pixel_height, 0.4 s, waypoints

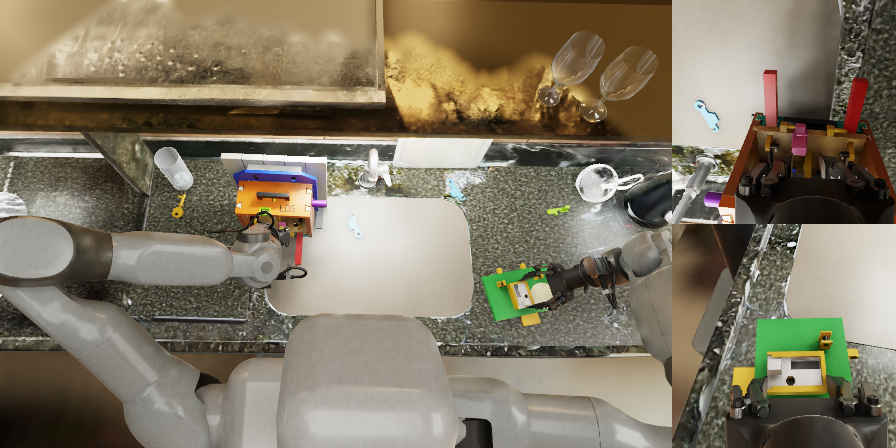R 488 1129 215, -48 87 -11, -20 1 98, 65. L -129 1052 357, 4 88 48, -100 5 -1, 31. Camera 1217, 1 94 33, 100 -1 0

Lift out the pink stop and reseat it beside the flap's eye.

R525294088500500500487 L280226162502506506501
